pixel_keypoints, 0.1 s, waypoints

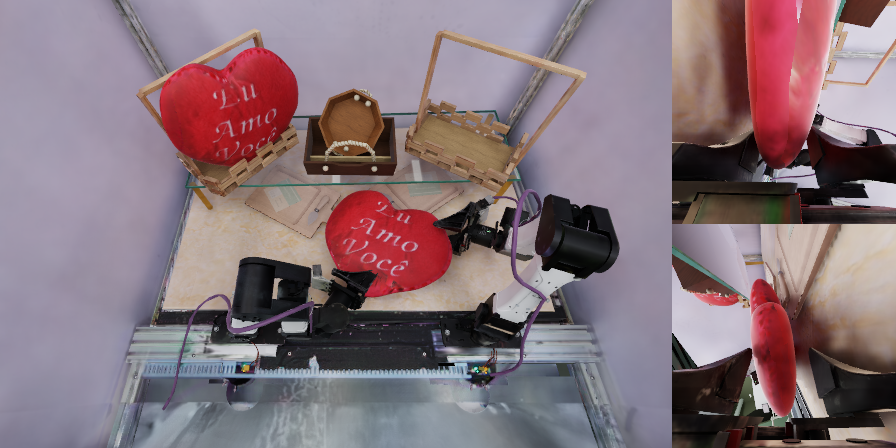R 304 24 889, -82 -31 49, 24 59 77, 88. L 93 150 821, 52 -64 56, 8 -62 -78, 64. Camera 863, -4 -48 -88

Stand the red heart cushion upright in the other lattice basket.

R635532498595492495594526502 L512634500535575517532588485
